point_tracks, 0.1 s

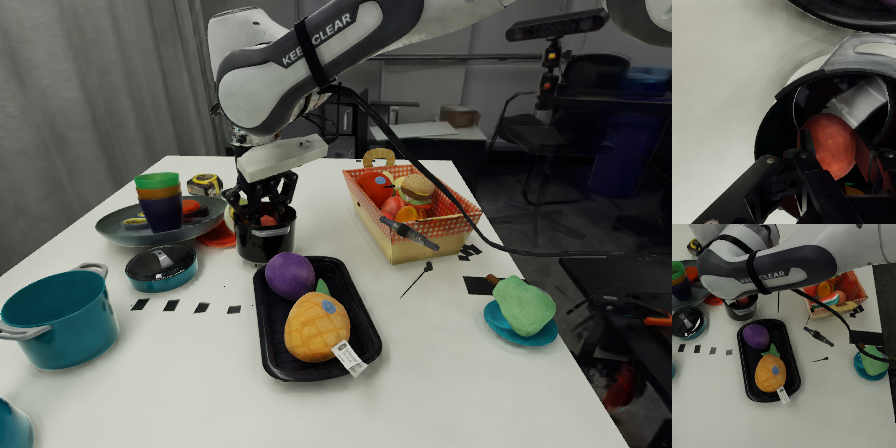R -126 0 703, 3 82 57, -81 36 -47, 34. Camera 399, 0 -88 -48
0: (258.1, 165.0, 0.635)
1: (280.6, 219.0, 0.716)
2: (254.3, 229.5, 0.690)

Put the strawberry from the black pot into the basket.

0: (256.0, 135.9, 0.607)
1: (272.0, 199.1, 0.678)
2: (261.7, 202.8, 0.669)
